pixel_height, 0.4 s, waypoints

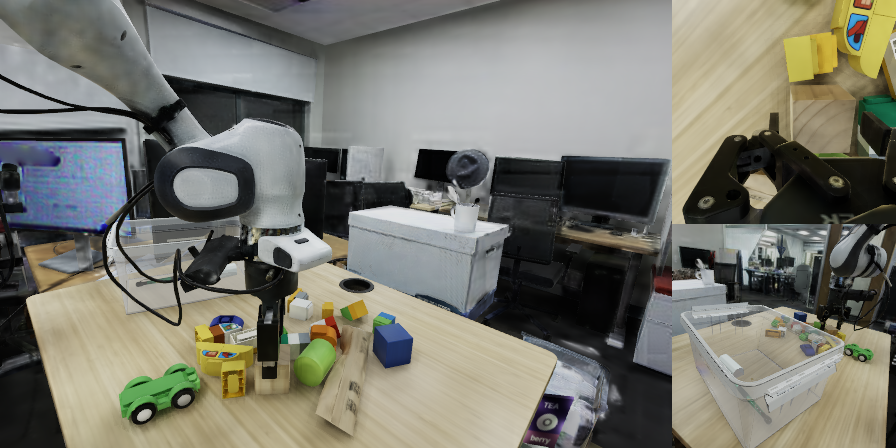R -81 324 435, 0 100 0, -9 0 100, 74. Camera 371, 1 24 97, 100 -5 0

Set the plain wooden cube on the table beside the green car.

R274357047499499500496
